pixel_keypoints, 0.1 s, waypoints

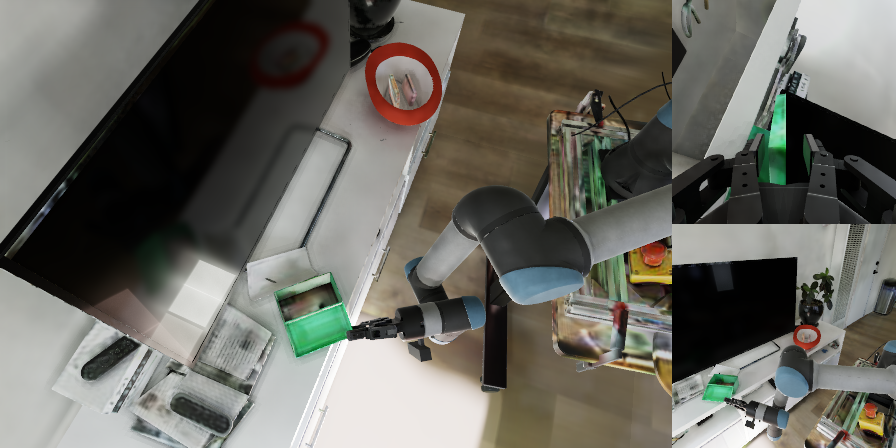R 38 243 976, -98 14 -14, 13 -8 -99, 36. Camera 1215, -2 -45 -89

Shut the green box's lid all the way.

R568649504516660489517663525
